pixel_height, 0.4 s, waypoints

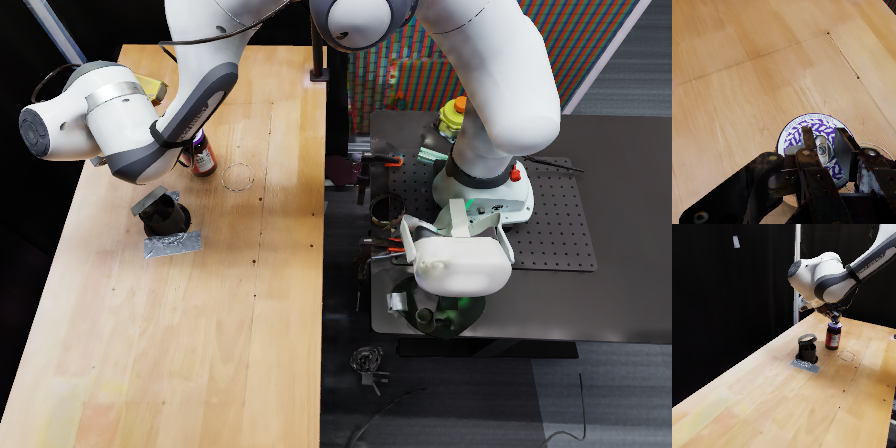R -323 731 606, 30 71 63, 91 -2 -41, 18. Camera 884, 0 89 46, 100 0 0

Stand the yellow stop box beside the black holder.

R191118189500500500501
